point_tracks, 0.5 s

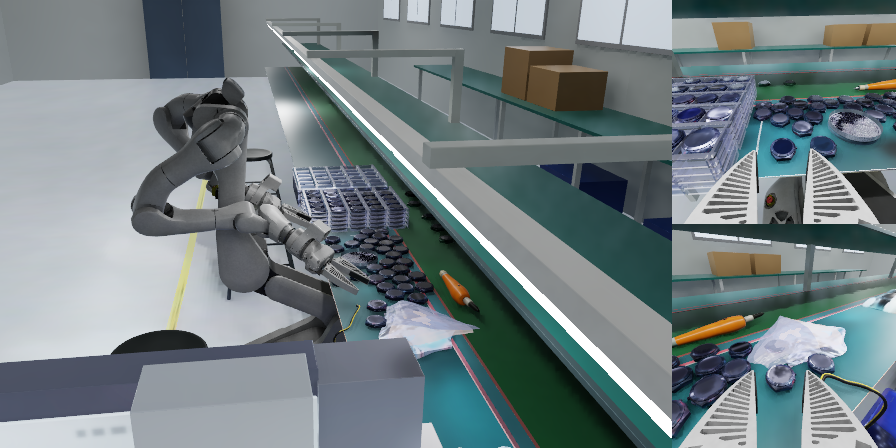R 65 170 1705, 80 54 -26, -47 31 -83, 61. L -98 -9 2134, 88 41 24, 9 34 -94, 65. Camera 806, 0 -94 -34
0: (324.9, 260.7, 1.735)
1: (365.3, 279.0, 1.738)
2: (352.6, 290.2, 1.671)
10: (277.2, 207.1, 2.105)
11: (308.6, 225.6, 2.094)
12: (307.4, 217.6, 2.173)

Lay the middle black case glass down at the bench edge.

0: (336.2, 276.2, 1.725)
1: (377.0, 293.5, 1.734)
2: (365.7, 306.0, 1.663)
10: (277.2, 207.1, 2.105)
11: (308.7, 225.6, 2.094)
12: (307.4, 217.4, 2.174)
